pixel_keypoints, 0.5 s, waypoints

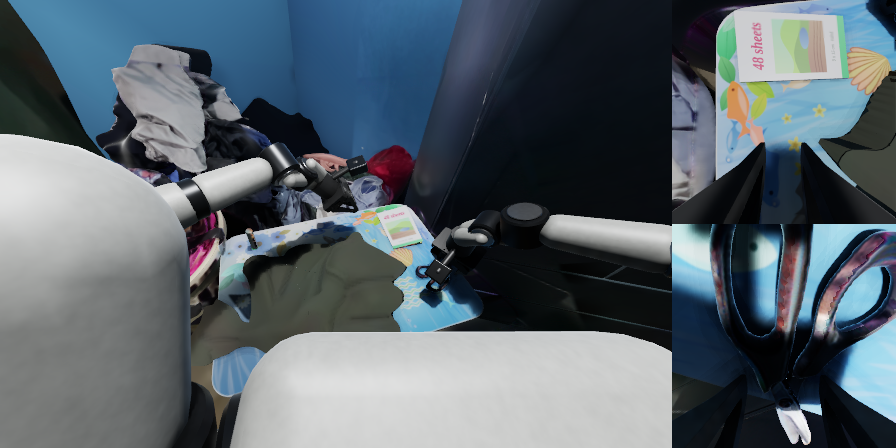R 294 107 621, 10 60 79, -70 -53 49, 47. L 46 -48 636, 67 41 62, 18 72 -67, 23. Base. Camera 539, 1 -68 -73

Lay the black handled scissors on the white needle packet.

R625524502622572506600551499 L485439501519484496514465504 B500500500
